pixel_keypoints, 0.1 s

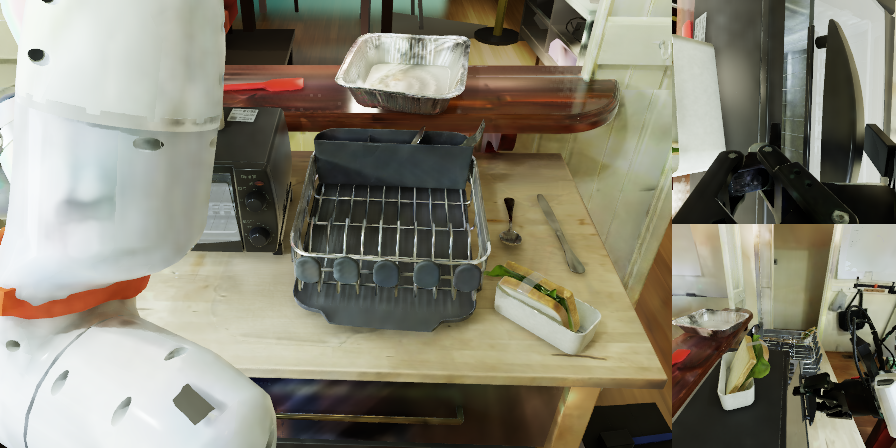R -310 -55 968, 39 -3 92, 1 100 3, 62. Camera 713, -2 -80 -60

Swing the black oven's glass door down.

R252449487310447497305516475
